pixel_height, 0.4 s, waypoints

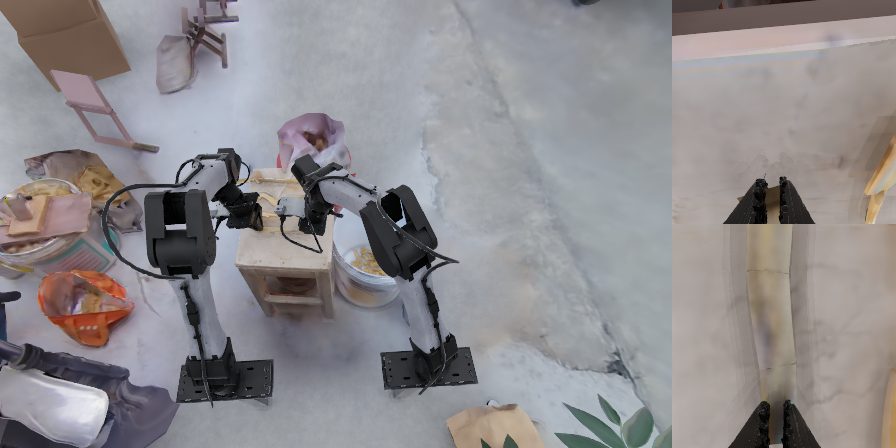R -78 849 490, -28 96 2, 10 1 99, 9. L -213 847 499, 31 95 -6, 15 1 99, 9. Camera 874, 0 86 51, 100 0 0

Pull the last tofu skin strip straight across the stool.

R308232016500500499494 L259228020501500501495
